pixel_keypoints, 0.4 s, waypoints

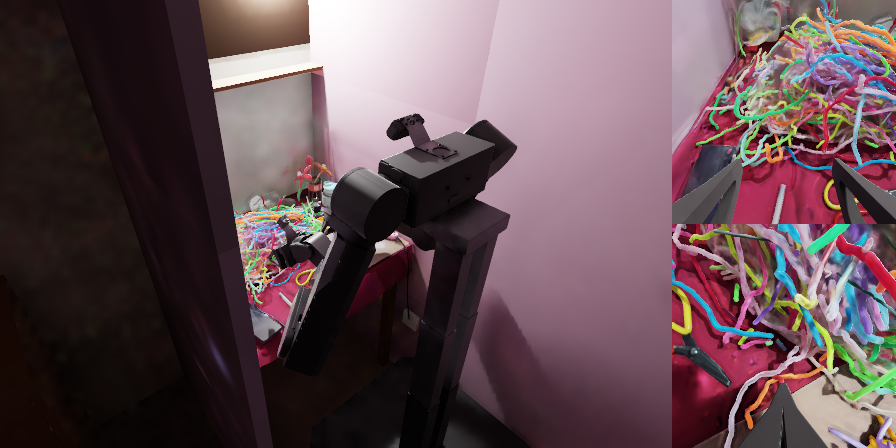R -47 37 1496, -58 71 40, -23 -61 76, 0. L -171 87 1242, -68 16 72, 61 -43 67, 69. Camera 944, 0 -83 -56

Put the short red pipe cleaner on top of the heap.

R509483516493524509491519509 L468536500455531502433554497
